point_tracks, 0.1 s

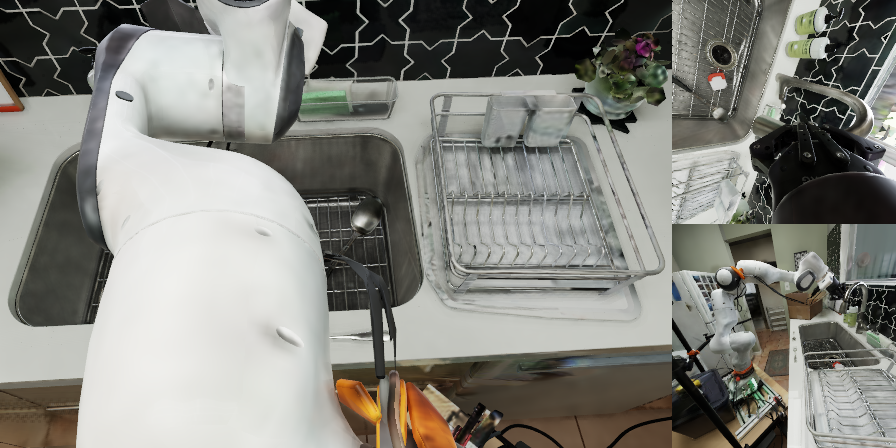R -130 -256 693, -17 -16 97, -37 -90 -21, 1. Camera 995, -1 -53 -85
0: (246.9, 31.7, 0.576)
1: (251.0, 58.0, 0.695)
2: (245.3, 44.3, 0.691)

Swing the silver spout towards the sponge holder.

0: (264.3, 1.6, 0.572)
1: (264.4, 30.5, 0.691)
2: (258.4, 16.8, 0.686)
